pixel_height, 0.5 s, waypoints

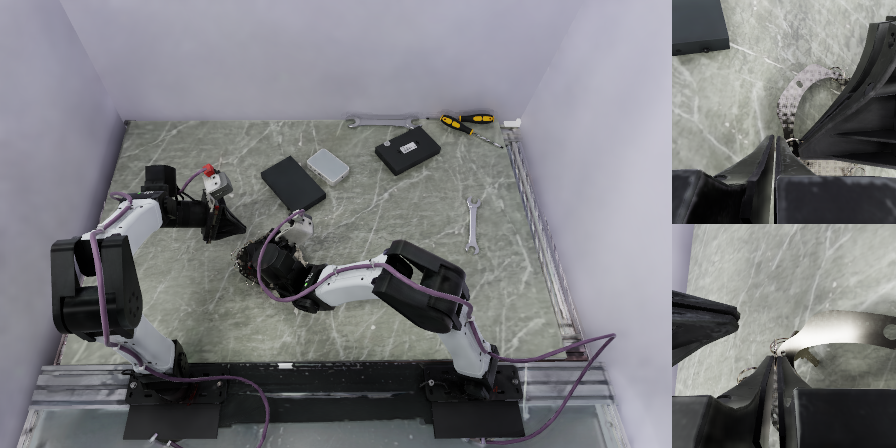R -166 882 462, -43 36 83, 71 70 7, 3. L -192 847 492, 87 42 26, 37 -22 -90, 3. Camera 957, 2 86 51, 100 -3 0

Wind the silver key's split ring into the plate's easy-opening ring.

R251246085520481454497 L241225114483502540506
